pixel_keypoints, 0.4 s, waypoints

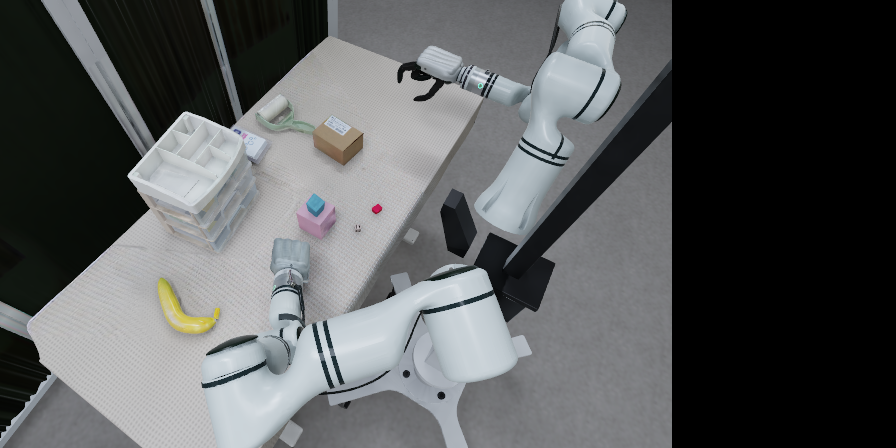R 192 -353 1060, -66 52 54, -70 -68 -21, 55, tips -19 87 126, -34 132 144, -33 83 87, -45 85 69, -60 80 59. L -85 117 944, 3 51 86, 8 -86 50, 29, tips -11 94 119, 6 120 146, 14 81 85, 30 86 76, 47 83 69. Camera 915, 0 -51 -86

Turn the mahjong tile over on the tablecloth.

R609249500583317501562282499t500500500i500500500 L457545510464568505459589512
